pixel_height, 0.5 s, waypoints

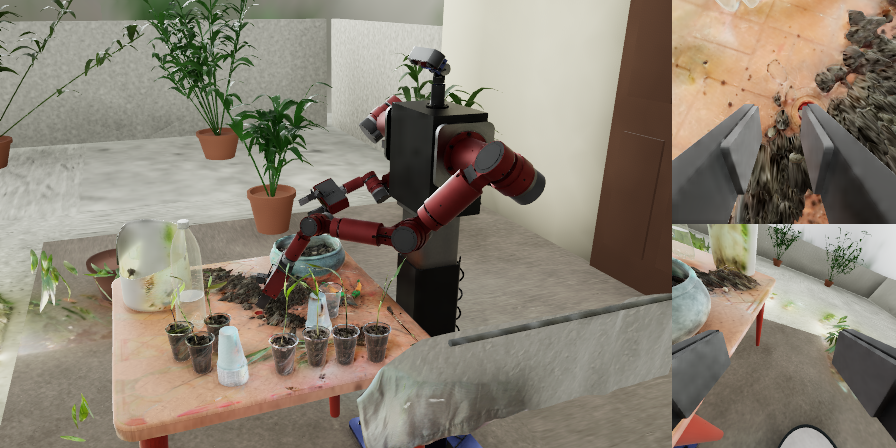R -111 743 2210, -88 36 -32, -43 -29 85, 78. L -213 820 1595, -52 86 5, 9 0 100, 29. Camera 879, 0 34 94, 100 0 0

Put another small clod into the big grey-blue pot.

R307208136500500500499 L259312018500500500498
